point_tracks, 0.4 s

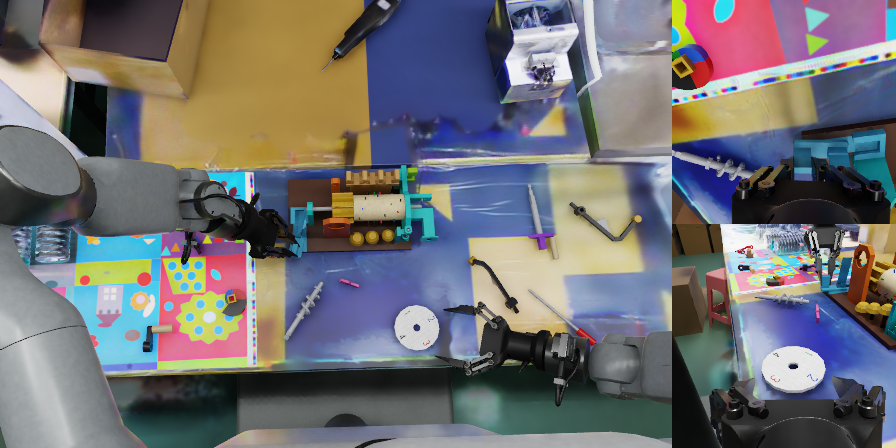R 199 204 1087, -84 -6 53, 23 -94 27, 88. L -80 51 1126, 49 32 81, 17 -95 28, 20. Camera 1135, 0 -26 -96
0: (506.6, 344.1, 1.023)
1: (437.0, 362.1, 1.073)
2: (447.8, 305.0, 1.101)
10: (257.6, 230.6, 1.029)
11: (296.9, 240.3, 1.131)
12: (293.0, 260.0, 1.120)

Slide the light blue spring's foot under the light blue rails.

0: (506.6, 344.1, 1.023)
1: (437.0, 362.2, 1.072)
2: (447.8, 304.9, 1.101)
10: (257.9, 227.6, 1.035)
11: (296.4, 242.7, 1.134)
12: (294.4, 252.5, 1.129)
